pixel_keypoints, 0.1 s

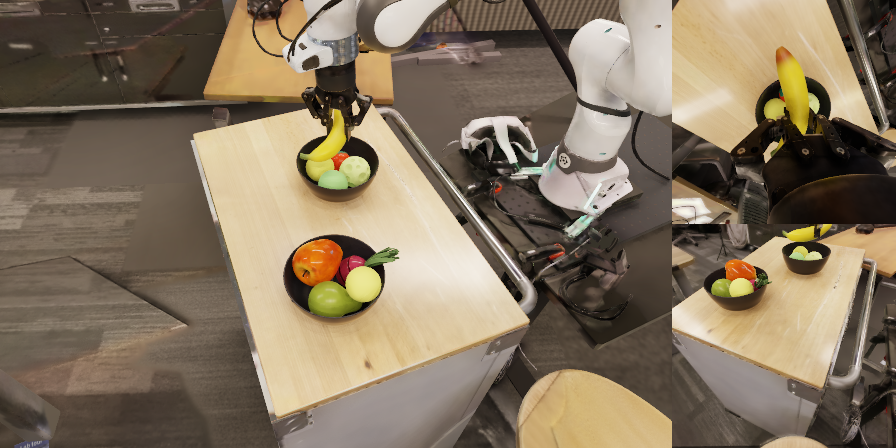R 5 -183 970, 4 68 73, 94 22 -26, 33. Camera 728, 0 -65 -76

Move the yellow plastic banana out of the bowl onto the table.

R499275490498355489508356497
